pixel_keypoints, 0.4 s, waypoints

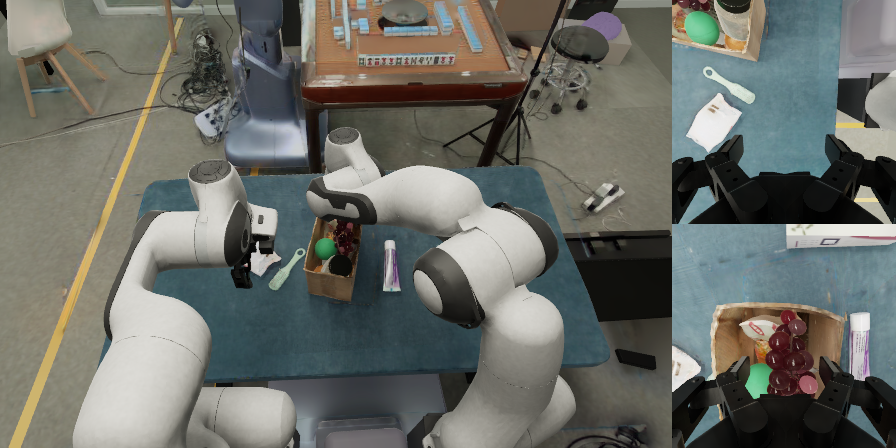R 19 -11 1179, 1 57 82, 98 15 -11, 72. L -198 100 942, 3 57 82, 1 82 -57, 85. Camera 1134, -1 -57 -82

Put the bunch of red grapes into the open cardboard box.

R506434442
